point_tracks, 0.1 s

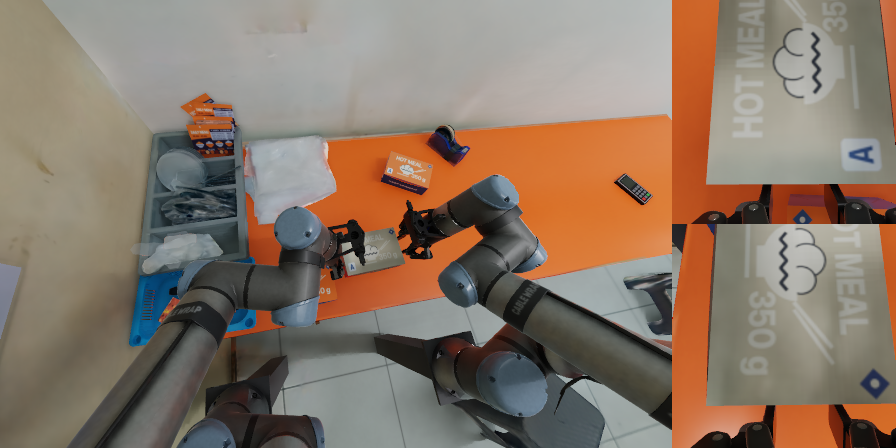R 194 65 713, -41 42 81, -22 -91 35, 41. L 8 99 680, 24 31 92, 23 90 -36, 40. Camera 777, 9 -38 -92
0: (429.1, 229.8, 0.616)
1: (403.3, 255.1, 0.702)
2: (396.9, 236.3, 0.724)
10: (327.3, 249.8, 0.570)
11: (341.3, 268.4, 0.669)
12: (336.4, 248.6, 0.691)

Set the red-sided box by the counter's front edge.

0: (435.4, 237.8, 0.610)
1: (408.4, 262.2, 0.696)
2: (402.0, 243.0, 0.718)
10: (332.1, 257.1, 0.564)
11: (345.8, 275.0, 0.663)
12: (341.0, 254.6, 0.685)
